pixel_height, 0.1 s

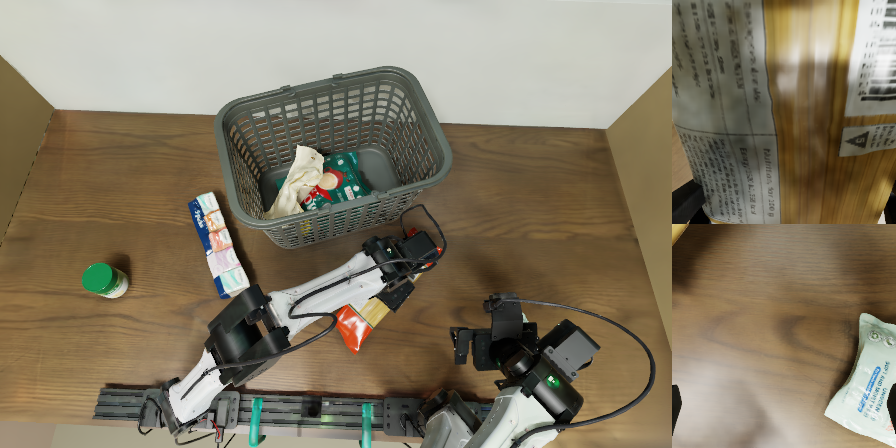R 290 752 83, -2 87 49, 100 -1 5, 104. L 116 833 187, 13 99 8, 70 -3 -72, 76. Camera 893, 0 93 38, 100 0 0

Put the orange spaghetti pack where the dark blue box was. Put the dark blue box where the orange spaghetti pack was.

R480327148506497502501 L392287047503501502494
